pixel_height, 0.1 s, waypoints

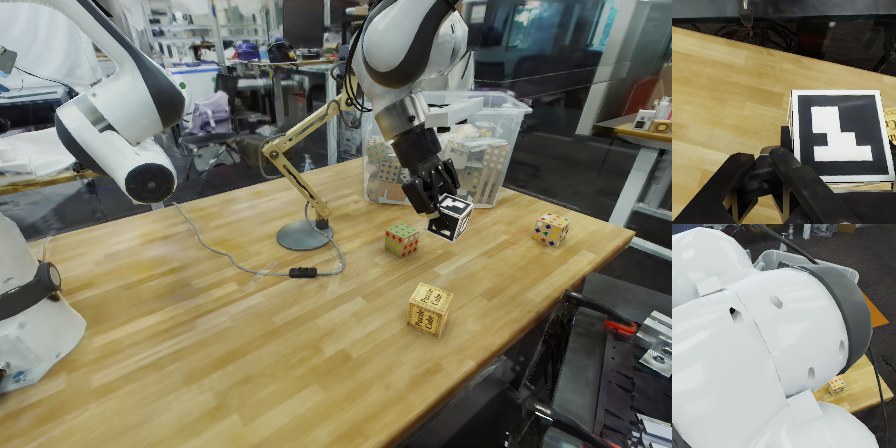R 195 284 506, 42 83 -35, -66 1 -75, 56. Camera 452, -1 50 87, 100 2 0

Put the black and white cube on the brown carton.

R442247140493491494460
